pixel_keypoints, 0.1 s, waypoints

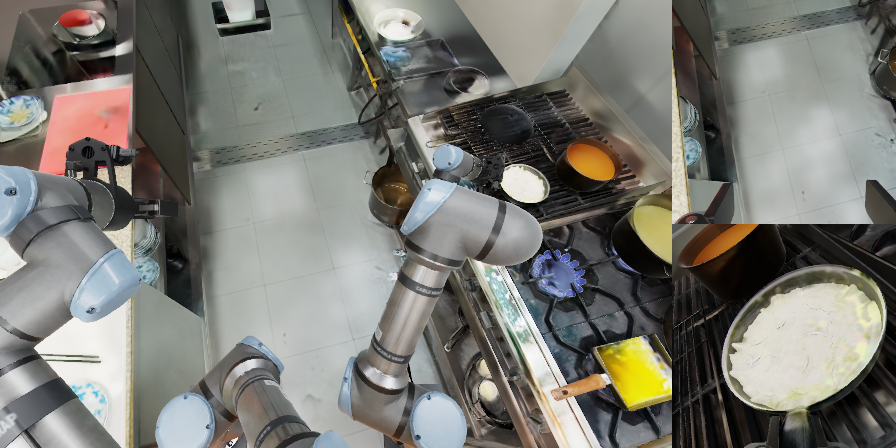R 535 -150 1152, 74 12 66, -13 99 -3, 23. L -359 -26 660, -1 0 100, 100 -2 1, 87. Camera 1006, 2 -46 -89

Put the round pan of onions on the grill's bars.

R638427516656423516653454515
